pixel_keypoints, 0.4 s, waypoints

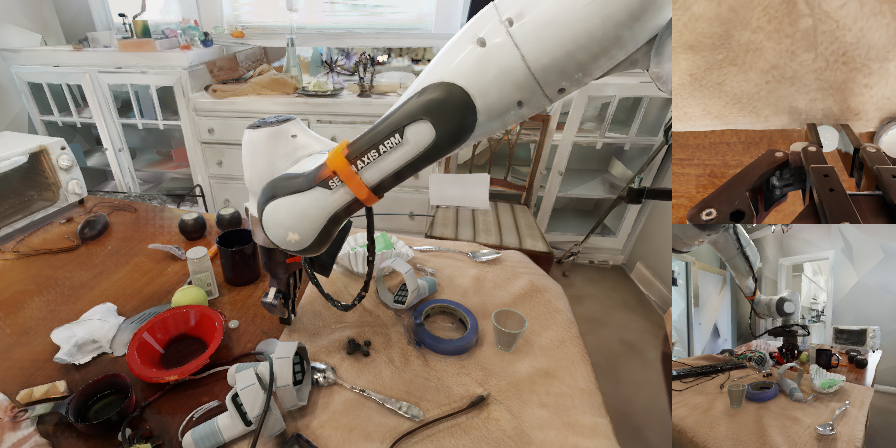R -86 161 665, 1 86 51, -28 49 -83, 20. Camera 507, -1 -86 -51

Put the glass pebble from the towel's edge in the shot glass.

R495536455499616448495628472
